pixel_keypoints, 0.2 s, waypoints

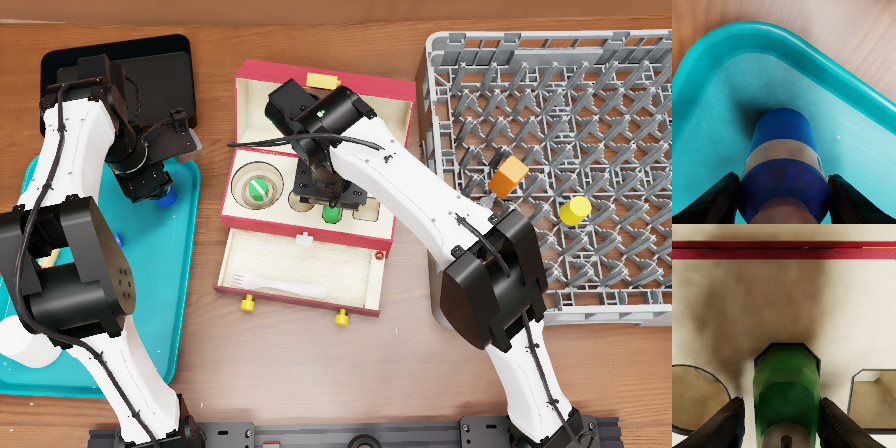R -5 -40 858, 0 28 96, 99 15 -4, 32. L -294 -68 908, 5 31 95, 51 81 -29, 40. Camera 907, 1 -33 -94

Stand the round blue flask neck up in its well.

R497421503479460503517469503 L276360441317433451303391449
